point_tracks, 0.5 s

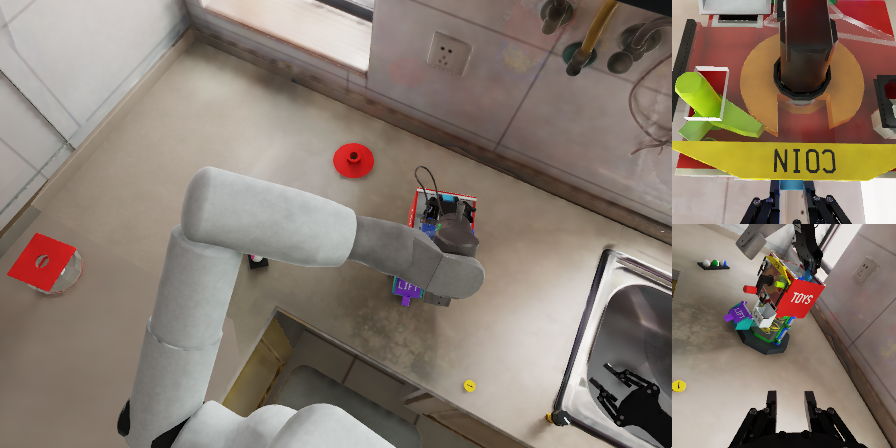R 454 260 770, -58 -59 57, 63 -76 -16, 26. L 214 -44 872, 16 -38 91, -98 -15 11, 21. Camera 1024, 0 -41 -91
0: (674.8, 437.7, 0.702)
1: (594.4, 386.7, 0.773)
2: (613.8, 367.5, 0.766)
10: (451.8, 224.7, 0.763)
11: (436.6, 199.4, 0.875)
12: (458.3, 202.4, 0.870)

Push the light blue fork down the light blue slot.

0: (674.8, 437.7, 0.702)
1: (594.7, 386.4, 0.773)
2: (613.6, 367.7, 0.766)
10: (452.0, 225.8, 0.760)
11: (441.6, 201.9, 0.871)
12: (452.1, 203.5, 0.869)
